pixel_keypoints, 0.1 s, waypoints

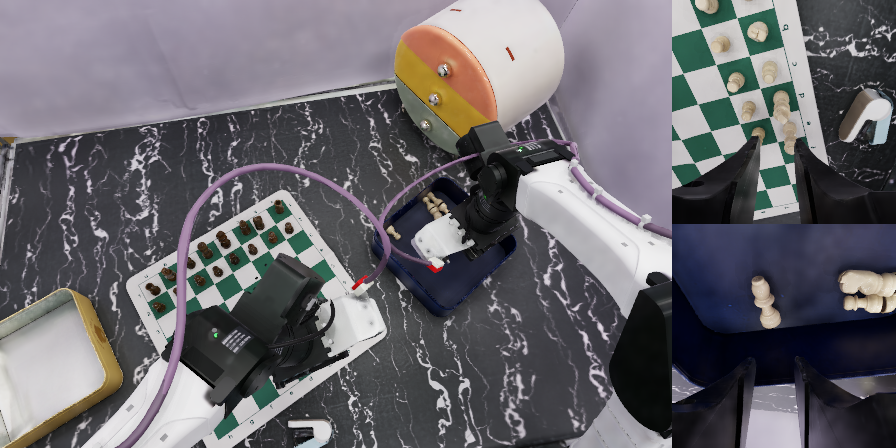R 250 4 751, -1 36 93, -56 -77 29, 29. L -46 180 619, 41 24 88, 36 85 -40, 25. Camera 754, 0 -40 -92

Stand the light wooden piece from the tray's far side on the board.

R665473532651534524631498528 L419693500473715499463665501
